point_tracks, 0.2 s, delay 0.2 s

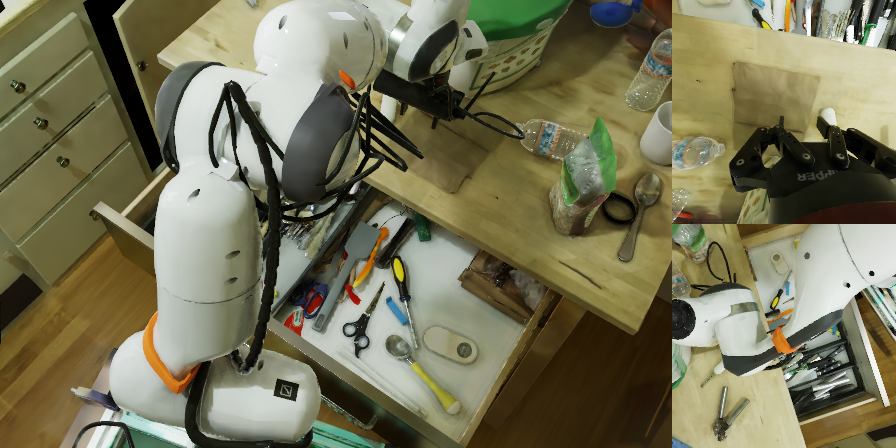R 156 -200 1255, 0 47 88, -88 -43 22, 62. Camera 1032, 0 -51 -86
0: (427.9, 73.7, 1.149)
1: (439.7, 125.3, 1.246)
2: (400.2, 108.1, 1.264)

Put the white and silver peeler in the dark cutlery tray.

0: (397.4, 43.5, 1.169)
1: (411.9, 90.4, 1.273)
2: (374.0, 85.3, 1.279)
